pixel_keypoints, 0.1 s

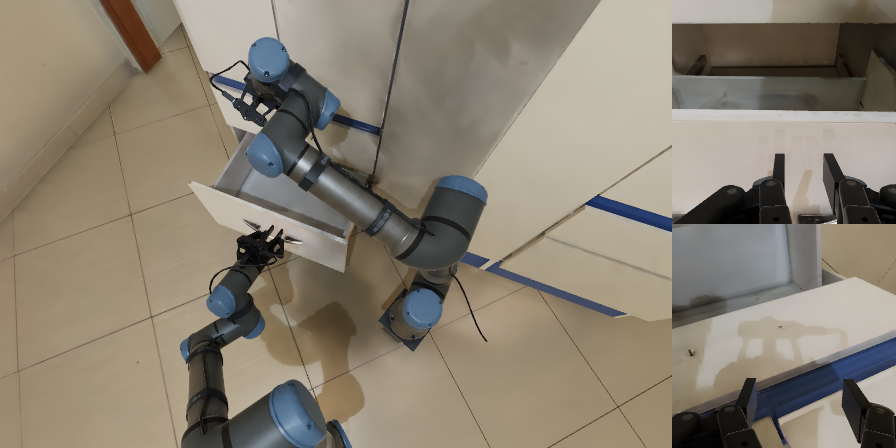R -179 -332 907, -18 -9 98, -80 -57 -20, 60. L -194 23 1070, 34 -61 72, 93 34 -15, 28. Camera 1301, 0 -41 -91

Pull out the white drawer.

R435300500447333499424307501 L425543515448510515438503513
